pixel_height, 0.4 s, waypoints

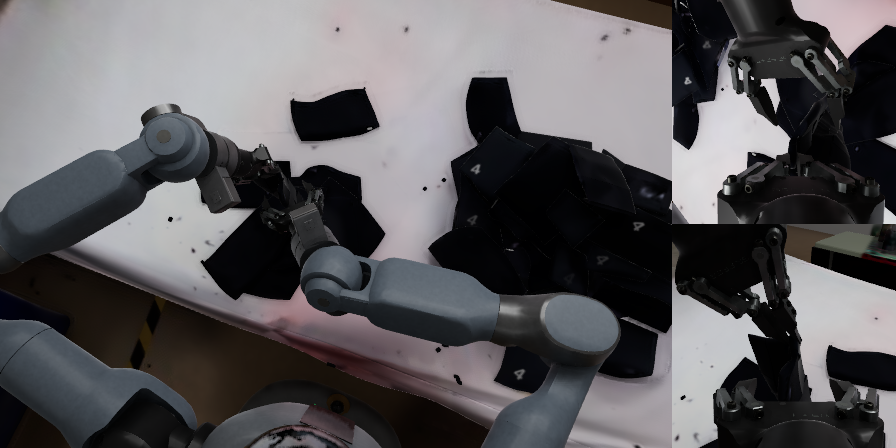R -104 939 406, -33 57 75, 91 0 41, 79. L -116 900 430, 38 87 30, -84 47 -29, 9. Camera 1228, 0 94 34, 100 0 0

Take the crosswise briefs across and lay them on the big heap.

R283187282500500500501 L276171328500500500491
